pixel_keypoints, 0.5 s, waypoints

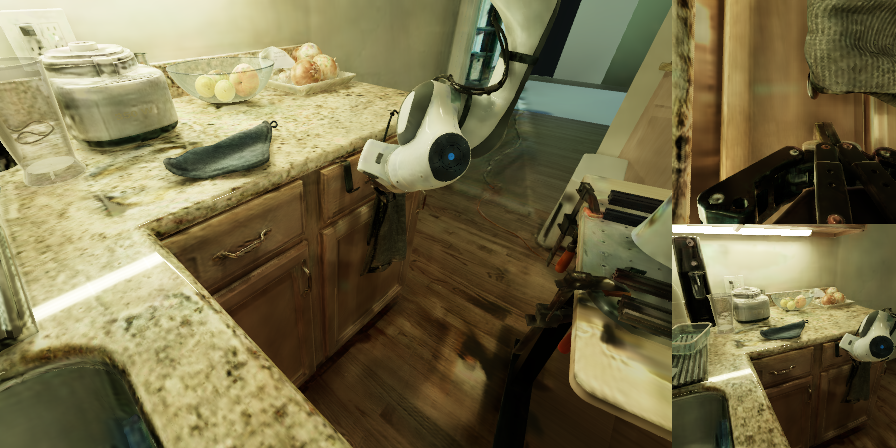R 84 -110 801, -25 -3 97, 41 90 14, 0. Camera 261, 0 -81 -59

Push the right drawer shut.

R547431521526436519531446518
